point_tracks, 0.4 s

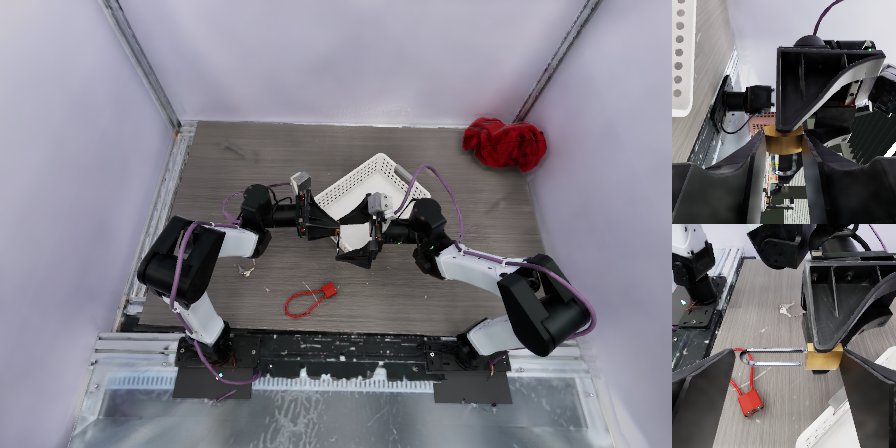R 11 33 823, -100 0 -1, 0 -87 49, 89. L -3 6 849, 100 -4 4, 2 -50 -87, 30. Camera 933, 1 -48 -88
0: (393.1, 238.5, 0.824)
1: (341.1, 260.3, 0.797)
2: (340.7, 218.1, 0.850)
10: (283.8, 228.7, 0.844)
11: (334.8, 221.3, 0.828)
12: (334.5, 231.6, 0.871)

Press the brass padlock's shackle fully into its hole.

0: (393.1, 238.4, 0.823)
1: (340.9, 260.0, 0.796)
2: (340.8, 217.5, 0.849)
10: (283.8, 228.6, 0.844)
11: (334.7, 224.4, 0.840)
12: (334.6, 228.6, 0.858)
